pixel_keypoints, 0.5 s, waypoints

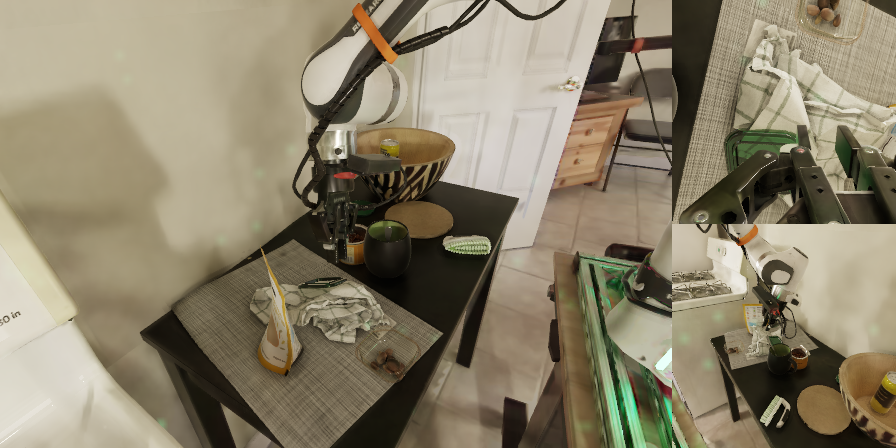R 2 55 670, 5 99 16, -52 16 -84, 26. Camera 542, -4 -84 -54

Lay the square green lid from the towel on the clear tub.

R475451594485541563472545565
